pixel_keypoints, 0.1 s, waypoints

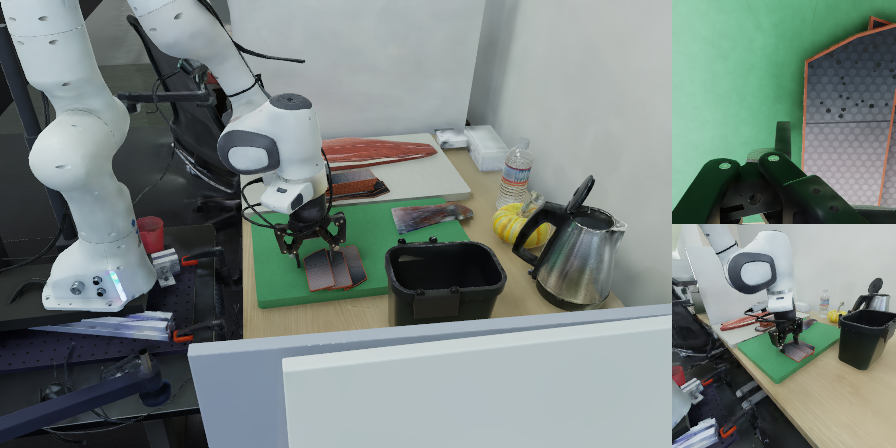R -42 73 1097, 10 80 58, 98 -18 8, 67. Camera 741, 0 -82 -57

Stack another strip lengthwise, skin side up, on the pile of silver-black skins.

R474490508462566507500555507
